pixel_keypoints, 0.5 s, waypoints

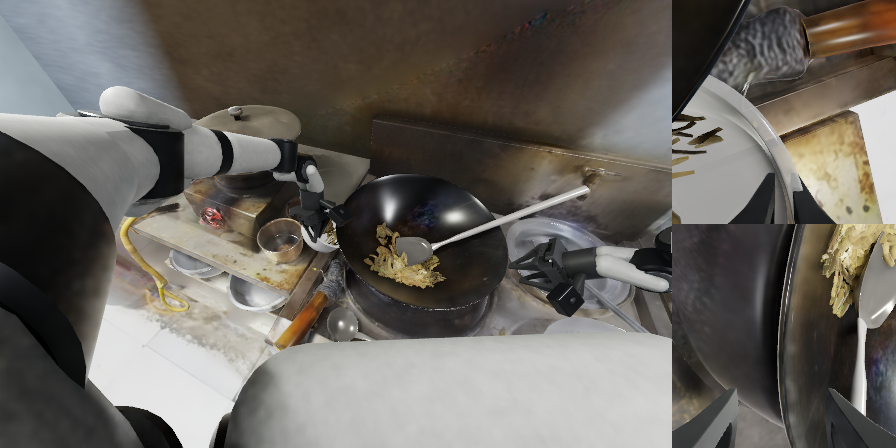R 409 108 560, -47 30 83, -64 -77 -9, 40. L -54 37 651, 2 89 45, -65 35 -67, 7. Base. Camera 678, -3 -68 -73

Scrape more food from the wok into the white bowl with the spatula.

R749559509689588509672555507 L476456499477523503482519495 B500500500
